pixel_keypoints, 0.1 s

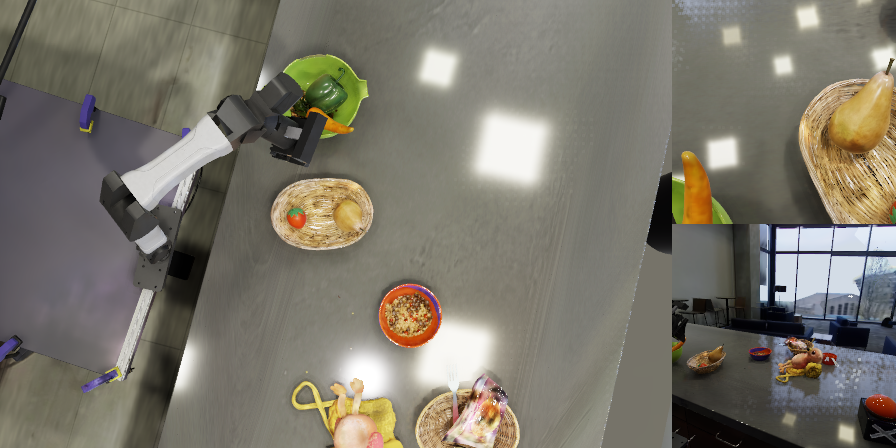R -60 -154 1303, 66 29 69, -37 93 -4, 41. Camera 1439, 0 -10 -100

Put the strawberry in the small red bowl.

R416388487461388495454436493
